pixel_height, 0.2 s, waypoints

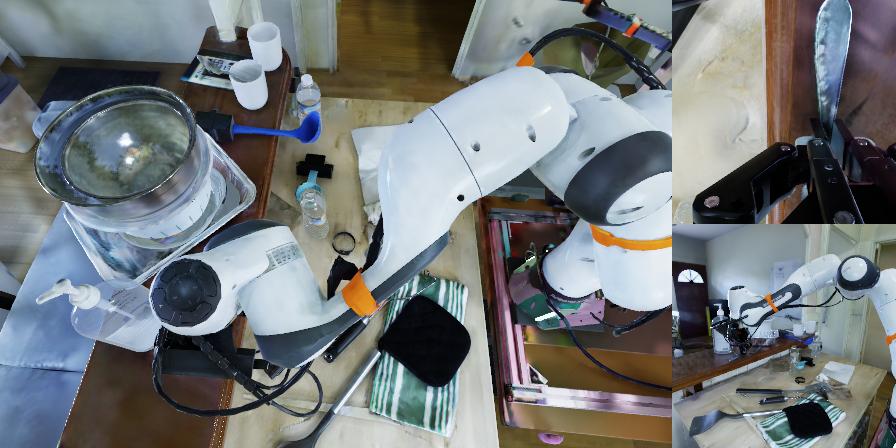R -215 687 169, -19 96 19, -98 -20 6, 13. Camera 862, 0 89 45, 100 0 0

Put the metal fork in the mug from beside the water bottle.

R220305195499501501487
